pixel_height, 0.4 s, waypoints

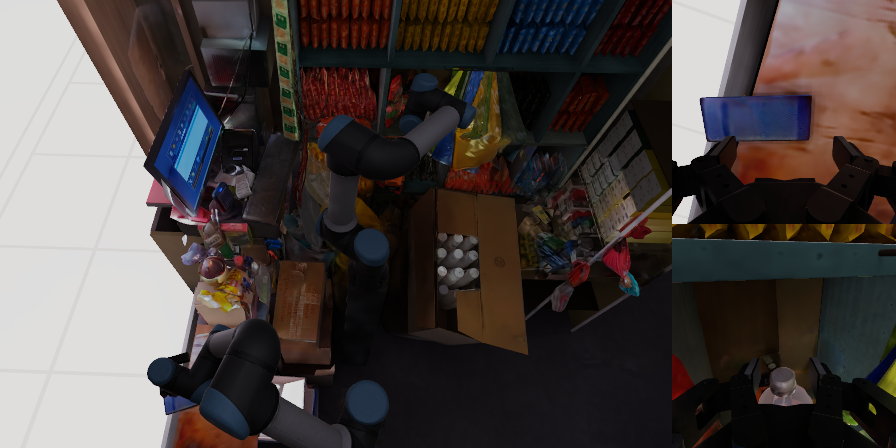R 335 1115 1285, 29 21 94, 96 0 -29, 44. L -490 1543 270, 0 100 0, 96 1 28, 85. Camera 1805, 0 86 52, 100 0 0

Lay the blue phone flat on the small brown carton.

R424084690500500500501 L188392242500453500500
